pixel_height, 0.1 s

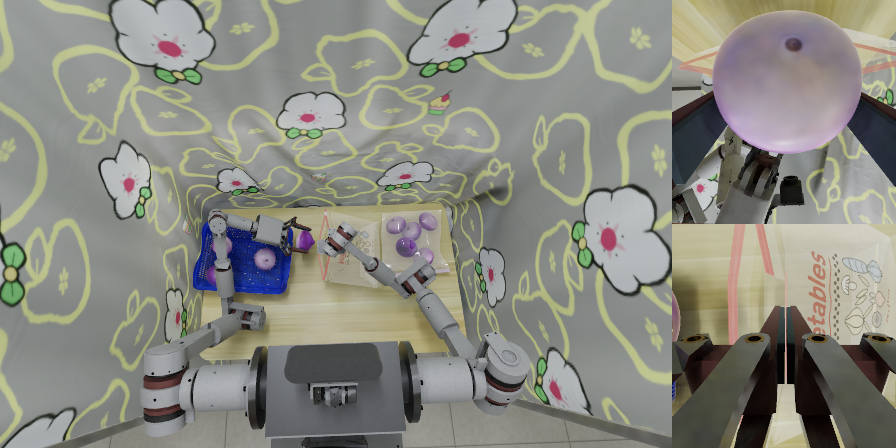R -11 1169 364, 1 94 34, 100 -1 -2, 1. L -95 1142 366, 85 52 -8, 10 -1 99, 73. Camera 1347, 0 94 35, 100 0 0

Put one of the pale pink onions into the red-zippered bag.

R332244176500501499499 L308241202495495489474
